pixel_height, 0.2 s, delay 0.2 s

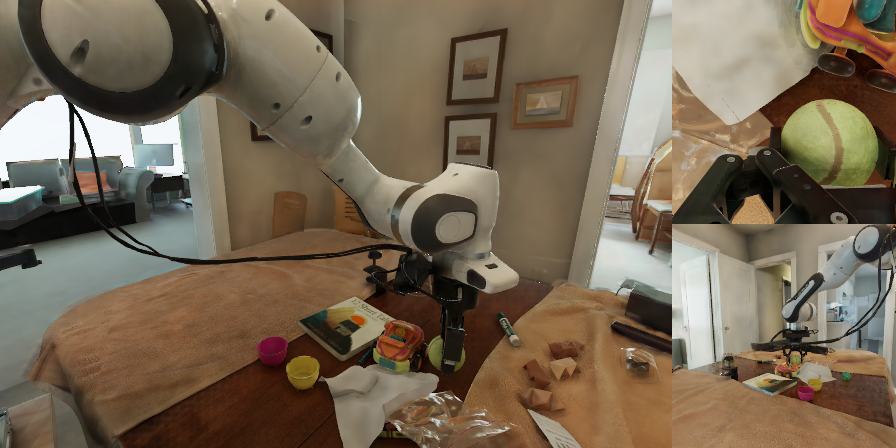R 199 397 504, -3 100 -1, 27 2 96, 64. Camera 443, 0 27 96, 100 0 0

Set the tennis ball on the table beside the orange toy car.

R448367025501499496461
